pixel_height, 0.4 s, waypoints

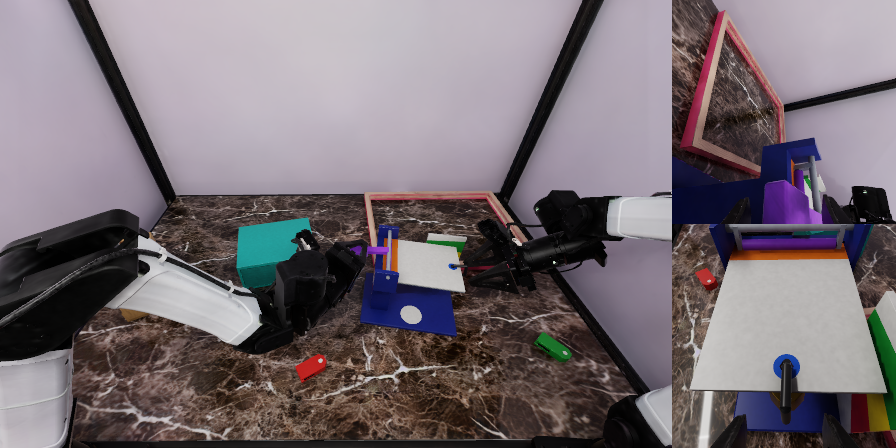R 268 445 375, -83 54 12, 15 2 99, 45. L 41 424 409, 55 12 83, 28 -96 -5, 42. Camera 581, -1 65 76, 100 1 0

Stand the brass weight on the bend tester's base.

R469270136501502491501 L358252157500500500501
